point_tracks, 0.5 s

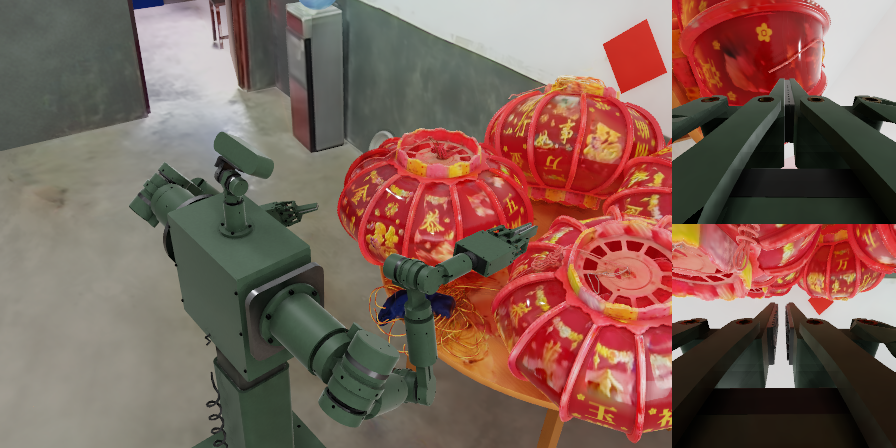R 446 15 1440, 76 -28 59, -65 -43 63, 7. L -75 -56 2082, 91 -21 -35, -38 -74 -55, 0. Base. Head 0 34. Camera 1298, 0 -83 -56
0: (497.5, 246.2, 1.370)
1: (534.1, 232.9, 1.432)
2: (524.3, 227.9, 1.448)
10: (281.7, 214.9, 2.124)
11: (312.2, 205.0, 2.076)
12: (314.6, 209.5, 2.087)
base: (0.000, 0.000, 0.000)
head: (0.000, 0.589)

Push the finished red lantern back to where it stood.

0: (503.9, 253.3, 1.353)
1: (542.4, 240.8, 1.411)
2: (533.0, 235.5, 1.428)
10: (281.7, 214.9, 2.124)
11: (312.2, 205.0, 2.076)
12: (314.7, 209.5, 2.087)
head: (0.001, 0.589)
